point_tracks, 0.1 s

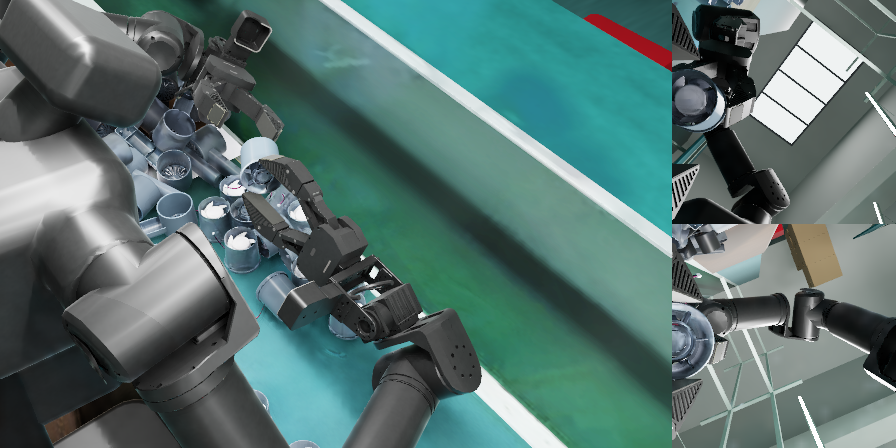R -102 -61 1230, -66 -67 34, 40 -70 -59, 60. L -124 -133 1289, 34 56 -76, -79 -27 -55, 79. Camera 1137, 0 -69 -72
0: (318.7, 238.4, 1.190)
1: (250.0, 199.9, 1.254)
2: (270.9, 156.7, 1.207)
10: (227.7, 91.5, 1.380)
11: (218.7, 118.2, 1.262)
12: (277.4, 141.1, 1.316)

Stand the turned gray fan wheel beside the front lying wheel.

0: (325.2, 228.8, 1.187)
1: (254.0, 187.8, 1.241)
2: (268.9, 153.1, 1.197)
10: (227.7, 91.7, 1.380)
11: (218.3, 118.2, 1.261)
12: (277.7, 141.3, 1.317)
